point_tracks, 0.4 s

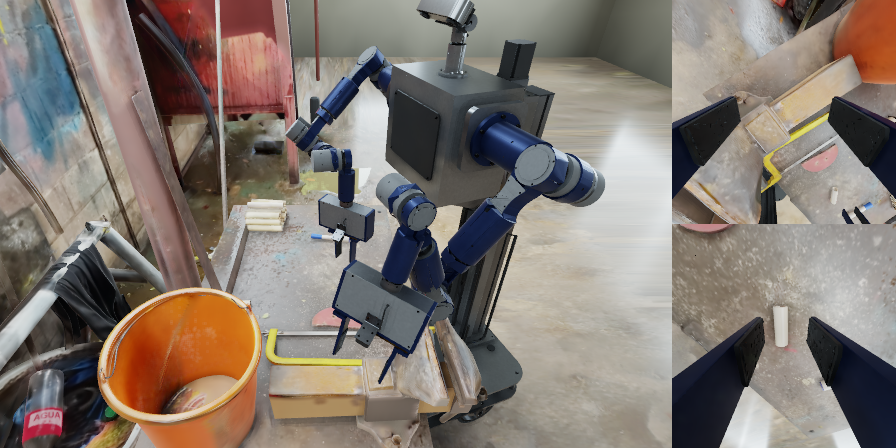R 27 90 1164, 0 83 56, -84 -31 46, 40. L 44 245 720, -25 85 46, -84 -42 33, 86. Camera 820, 0 -83 -56
0: (345.9, 220.5, 1.097)
1: (354.1, 258.4, 1.150)
2: (336.8, 251.4, 1.178)
10: (380.7, 309.5, 0.665)
11: (335.9, 344.4, 0.738)
12: (386.7, 375.9, 0.703)

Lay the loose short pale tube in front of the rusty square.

0: (348.3, 223.2, 1.107)
1: (362.4, 263.1, 1.151)
2: (333.4, 251.5, 1.196)
10: (380.7, 309.6, 0.665)
11: (335.9, 344.4, 0.738)
12: (386.7, 375.9, 0.703)
